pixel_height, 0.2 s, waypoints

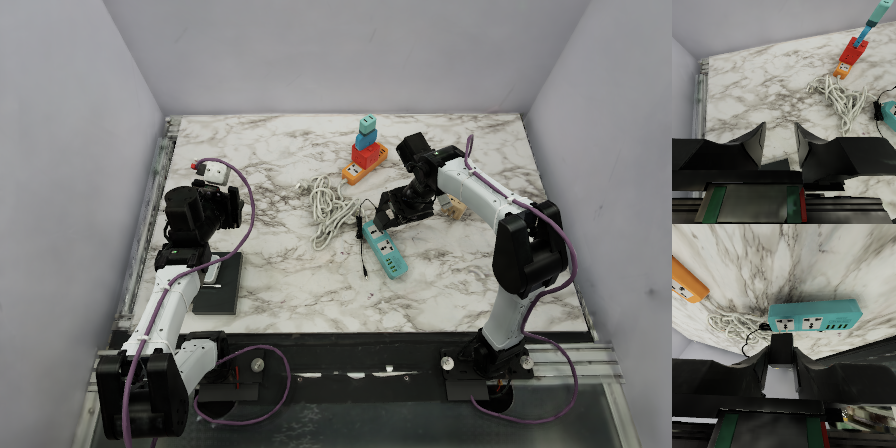R 124 848 494, -24 97 8, 36 17 -92, 37. L -241 777 504, 21 34 92, 97 0 -22, 45. Camera 960, 0 87 49, 100 0 0

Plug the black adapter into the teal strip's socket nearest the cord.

R386220106500501499463 L231200183500500500501
